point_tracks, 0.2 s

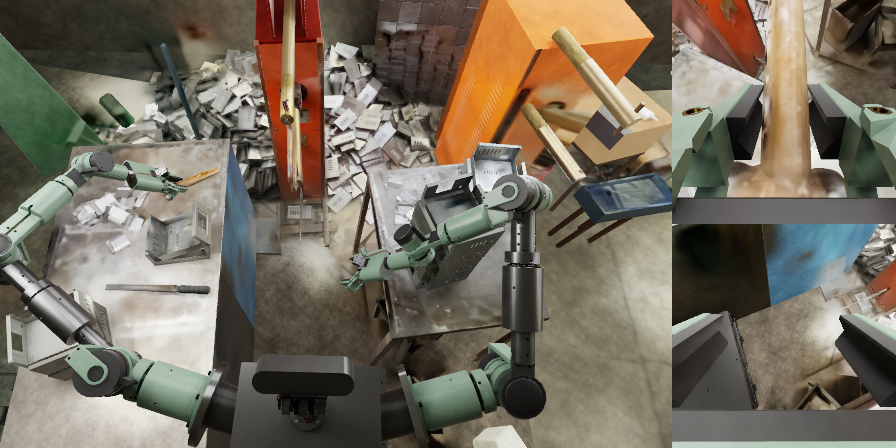R 38 153 1286, -57 21 79, 34 -82 46, 73. L -541 -138 1382, 45 6 89, 53 79 -32, 30. Camera 1385, 1 -49 -87
0: (371.7, 266.5, 1.191)
1: (343.1, 284.1, 1.264)
2: (352.4, 258.9, 1.307)
10: (150.3, 178.7, 1.275)
11: (183.2, 189.9, 1.374)
12: (177.4, 178.9, 1.390)

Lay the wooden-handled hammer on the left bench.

0: (371.7, 266.6, 1.191)
1: (343.0, 284.5, 1.264)
2: (352.5, 258.6, 1.308)
10: (155.1, 181.1, 1.378)
11: (181.3, 184.4, 1.489)
12: (177.6, 181.6, 1.494)
